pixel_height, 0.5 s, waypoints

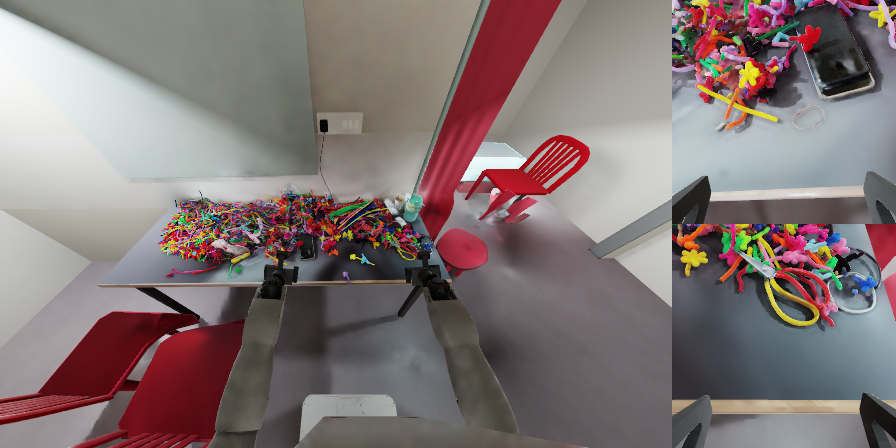R 358 745 428, 9 63 77, 99 -14 0, 89. L -236 744 433, -8 64 77, 99 16 -2, 89. Base. Camera 899, 0 73 69, 100 1 0

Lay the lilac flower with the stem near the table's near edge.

R418269154500500500499 B525501500
